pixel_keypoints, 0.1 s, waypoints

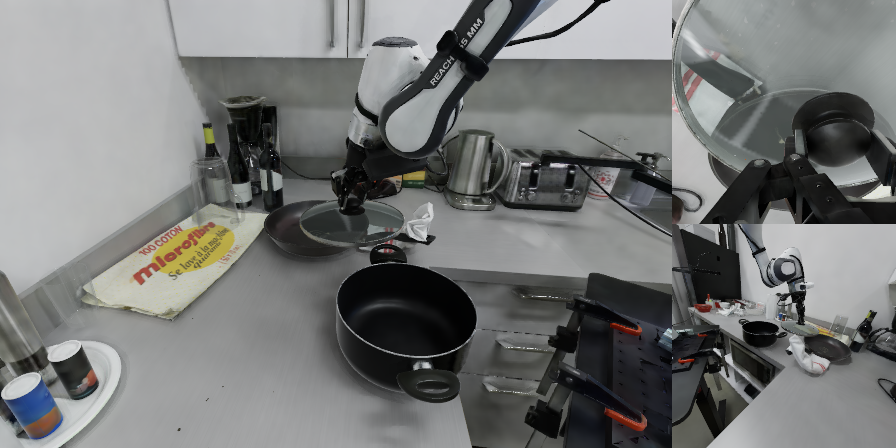R 36 -51 751, -17 70 69, -87 23 -45, 47. Camera 492, 1 -89 -45

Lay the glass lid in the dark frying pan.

R505391616498448592490451615
